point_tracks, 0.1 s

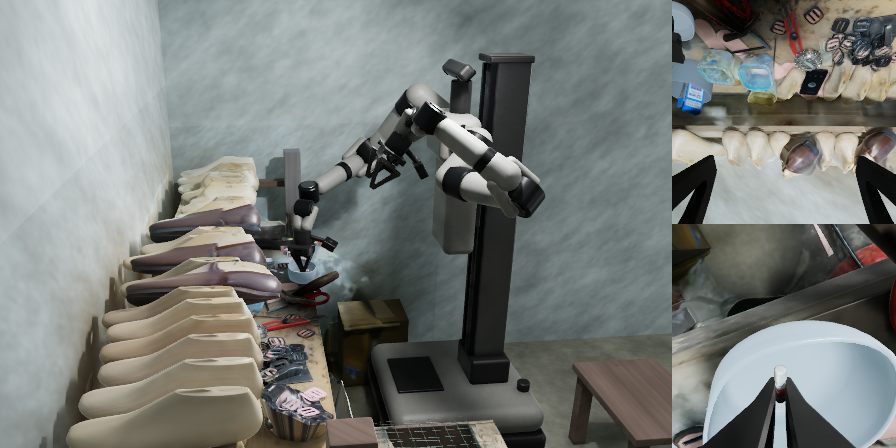R -102 140 2017, 1 94 35, -26 34 -91, 6. L 91 -114 1634, -57 78 26, 7 36 -93, 89. Camera 859, 0 -94 -34
0: (302.3, 232.8, 1.976)
1: (304.6, 266.9, 2.029)
2: (302.1, 270.2, 2.005)
10: (400.3, 140.7, 1.603)
11: (374.7, 185.6, 1.583)
12: (369.5, 172.7, 1.685)

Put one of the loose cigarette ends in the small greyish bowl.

0: (302.6, 235.0, 1.975)
1: (304.2, 269.5, 2.026)
2: (302.1, 272.3, 2.005)
